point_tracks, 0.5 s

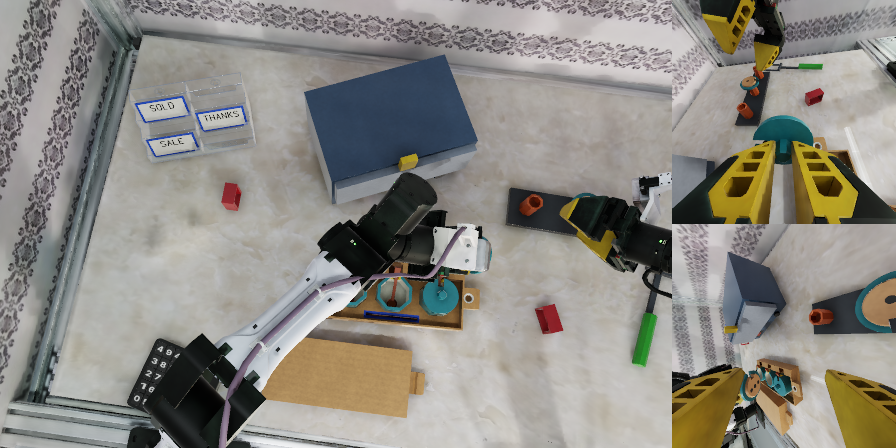R 366 0 809, -63 -28 72, 61 40 69, 79. L 201 44 806, 86 15 49, -12 99 -11, 13. Camera 946, 0 -24 -97
0: (660.8, 249.3, 0.723)
1: (566.3, 210.8, 0.775)
2: (585.7, 236.5, 0.843)
10: (405.6, 242.4, 0.747)
11: (467.2, 264.1, 0.805)
12: (469.1, 242.3, 0.808)

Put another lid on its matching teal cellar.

0: (661.2, 234.5, 0.723)
1: (568.3, 214.3, 0.816)
2: (613.1, 231.3, 0.853)
10: (395.2, 262.7, 0.704)
11: (425.9, 277.4, 0.805)
12: (427.1, 264.3, 0.808)
